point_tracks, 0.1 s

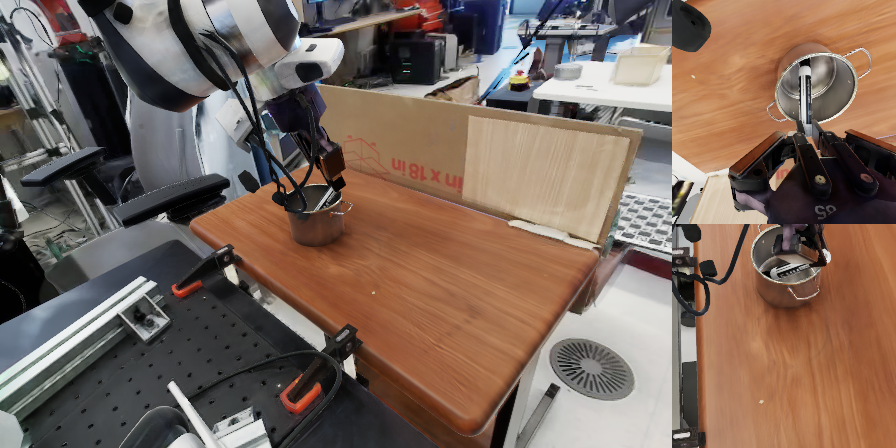R -2 -69 615, 38 70 61, -43 -44 78, 15. Camera 360, -11 -84 -53
0: (301.6, 115.8, 0.543)
1: (339.3, 184.8, 0.602)
2: (329.9, 177.0, 0.629)

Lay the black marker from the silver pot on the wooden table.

0: (302.4, 98.0, 0.532)
1: (338.4, 168.5, 0.597)
2: (332.9, 164.3, 0.613)
